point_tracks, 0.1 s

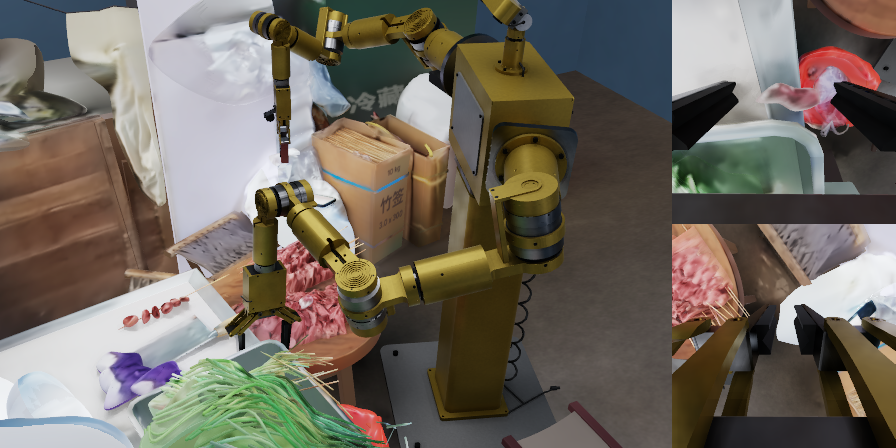R -150 -199 2294, -1 84 55, -16 -54 82, 19. L -160 285 1738, -6 87 49, 91 -16 39, 90. Camera 1369, 0 -83 -56
0: (282.8, 117.7, 2.228)
1: (284.9, 158.6, 2.278)
2: (283.4, 152.2, 2.310)
10: (264.0, 309.2, 1.680)
11: (286.5, 348.2, 1.760)
12: (239.3, 359.4, 1.717)

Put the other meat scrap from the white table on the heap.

0: (282.9, 117.8, 2.228)
1: (284.9, 158.6, 2.279)
2: (283.5, 152.3, 2.310)
10: (264.4, 310.6, 1.680)
11: (287.3, 349.7, 1.760)
12: (239.5, 360.7, 1.718)
